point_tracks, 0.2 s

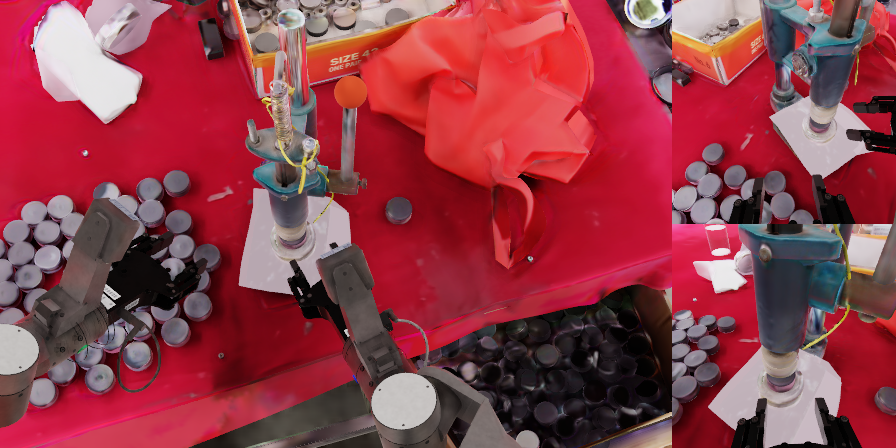R -23 46 1077, -39 -59 71, 90 -39 17, 45. L -179 36 1021, 54 -38 75, 77 58 -26, 45. Camera 1072, 0 -42 -91
0: (357.6, 328.7, 0.992)
1: (292.8, 273.0, 1.072)
2: (341.6, 251.7, 1.083)
10: (103.1, 302.3, 0.931)
11: (201.0, 271.9, 1.012)
12: (159.7, 238.7, 1.029)

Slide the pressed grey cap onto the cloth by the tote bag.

0: (353.4, 329.7, 0.998)
1: (288.5, 274.5, 1.077)
2: (337.8, 252.8, 1.088)
10: (103.1, 302.2, 0.930)
11: (201.3, 272.2, 1.012)
12: (159.3, 238.4, 1.029)
